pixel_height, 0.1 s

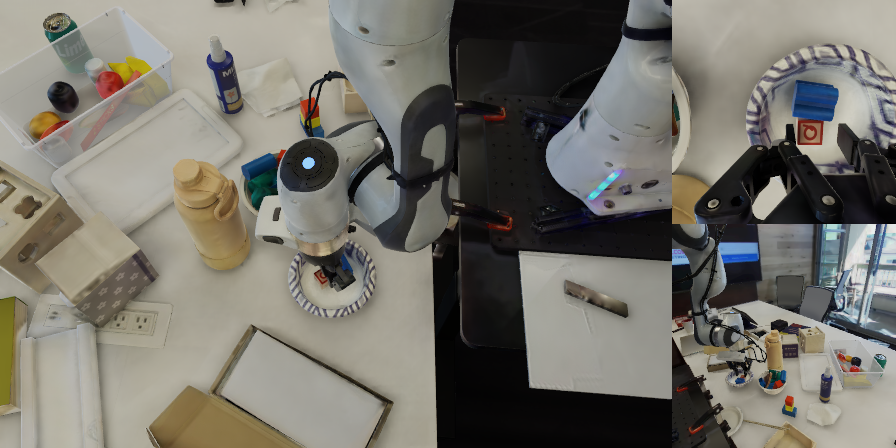R -15 873 361, 4 100 3, 58 0 -81, 44. Camera 921, 0 89 46, 100 0 0

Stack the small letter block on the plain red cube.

R323276030498500503499
